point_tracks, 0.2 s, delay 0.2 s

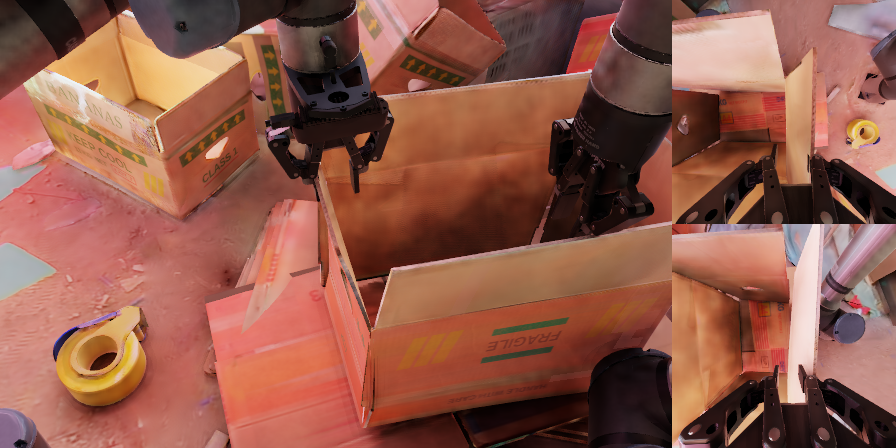R 250 -3 602, -2 66 75, 24 73 -64, 33. L 0 -44 668, 9 71 70, -97 21 -9, 42. Camera 867, 0 -72 -69
0: (615.1, 133.2, 0.512)
1: (559.2, 203.7, 0.619)
2: (584.4, 240.2, 0.585)
10: (326.3, 98.2, 0.584)
11: (310.5, 191.5, 0.665)
12: (361.9, 180.9, 0.671)

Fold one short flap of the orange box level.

0: (649.4, 114.1, 0.505)
1: (587.2, 189.0, 0.612)
2: (614.2, 224.9, 0.578)
10: (326.4, 98.0, 0.584)
11: (310.4, 191.4, 0.665)
12: (361.9, 180.8, 0.671)
